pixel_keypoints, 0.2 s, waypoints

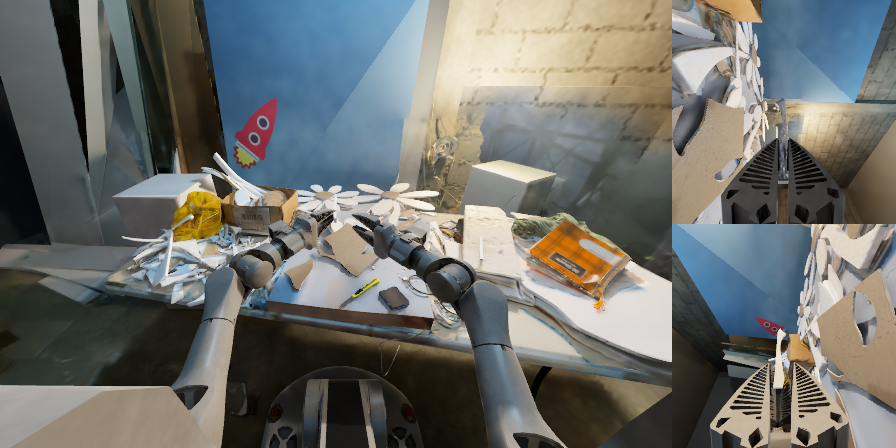R 68 -7 755, -55 -38 74, 8 86 50, 37. L -16 -33 796, 57 -42 71, 0 -86 -51, 15. Base. Camera 601, 0 -86 -51

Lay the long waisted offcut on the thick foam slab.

R540523500514484491514510499 L473508500495481504495490497 B500500500
